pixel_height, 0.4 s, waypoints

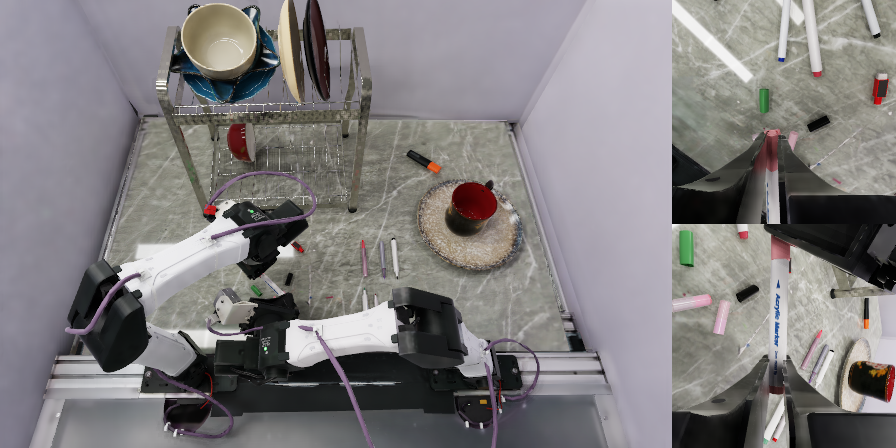R -91 842 306, -15 45 88, 41 -78 47, 12. L -159 832 376, -36 87 35, 69 0 72, 11. Camera 956, 2 87 50, 100 -2 0

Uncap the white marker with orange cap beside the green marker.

R296305110494497484488 L237250143514497516489
